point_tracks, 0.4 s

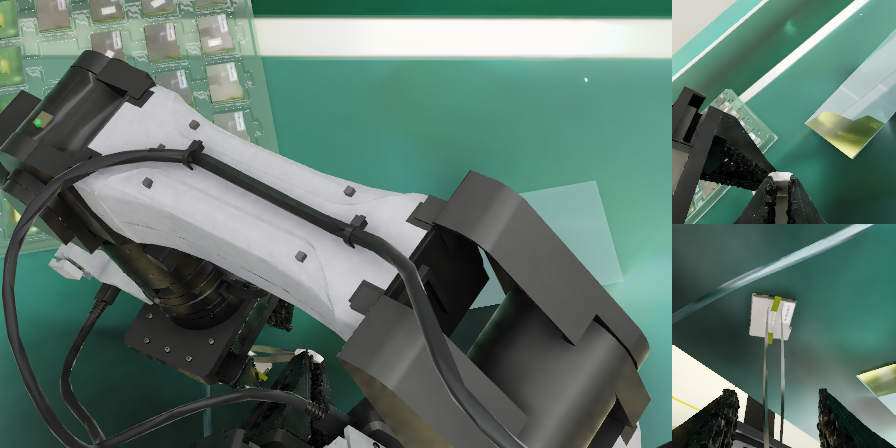R -50 81 817, 31 49 81, 47 -82 32, 41. L -19 91 760, 21 -76 62, 75 53 40, 9. Camera 854, 4 -33 -94
0: (185.1, 261.9, 0.719)
1: (236.4, 388.3, 0.807)
2: (282.0, 308.3, 0.827)
10: (255.6, 555.9, 0.686)
11: (322.3, 385.3, 0.766)
12: (286.6, 362.4, 0.754)

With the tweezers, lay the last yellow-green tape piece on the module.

0: (192.1, 254.3, 0.717)
1: (241.1, 382.3, 0.805)
2: (286.9, 301.4, 0.825)
10: (262.9, 553.5, 0.677)
11: (324.5, 371.2, 0.750)
12: (297.9, 356.3, 0.742)
